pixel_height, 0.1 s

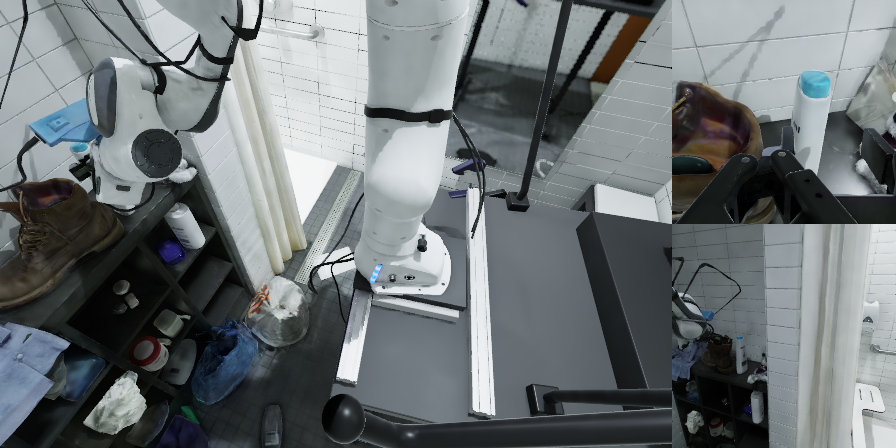R -499 478 545, -73 45 51, 57 0 82, 54. Camera 997, 0 80 61, 100 0 0

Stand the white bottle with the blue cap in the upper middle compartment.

R110161499501484502501
